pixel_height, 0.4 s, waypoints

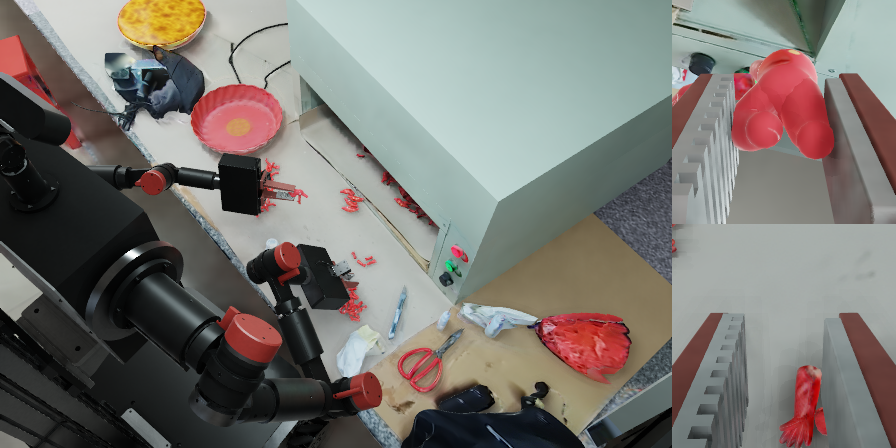R 37 1205 609, 63 72 29, 41 1 -91, 15. L -105 1091 778, 99 2 -17, 6 -97 25, 18. Camera 1248, 0 84 54, 100 0 0

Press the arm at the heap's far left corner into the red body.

R353282037500488500499 L289192157561502490495
